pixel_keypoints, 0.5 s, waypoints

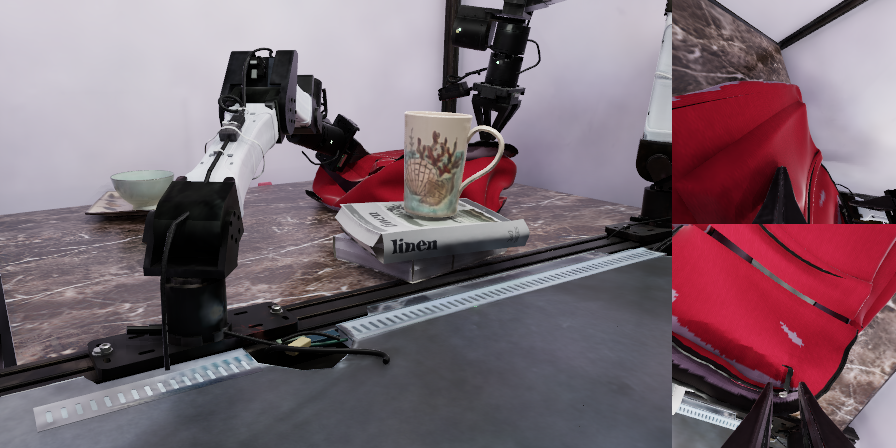R 281 -165 1097, -14 93 34, 56 -21 80, 27. L 60 -147 1244, 71 16 69, 48 -82 -30, 0. Camera 269, -1 -97 -25

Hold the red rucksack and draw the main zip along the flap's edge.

R664280507643380503653375508 L488381501533399498528411498
